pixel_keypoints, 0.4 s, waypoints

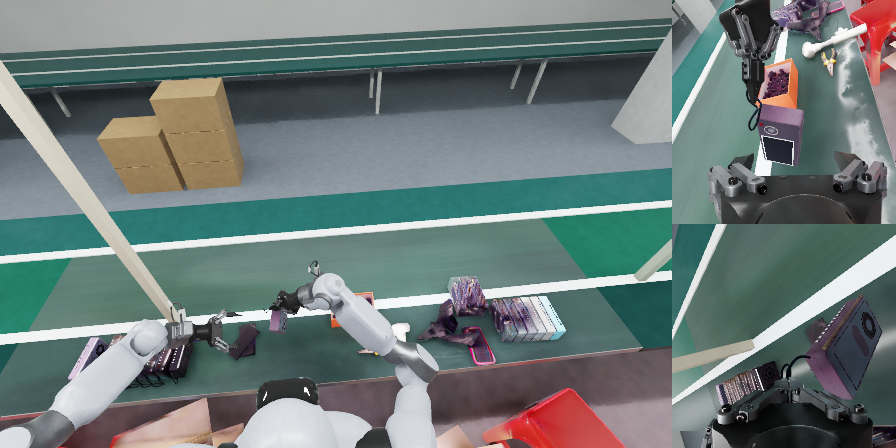R -230 297 1156, -71 36 61, 61 74 28, 2. L -319 359 1121, 71 15 69, 18 91 -38, 90. Camera 1282, -2 -71 -71

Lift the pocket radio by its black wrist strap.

R452618477429627480432631477 L373661500408682500406632500
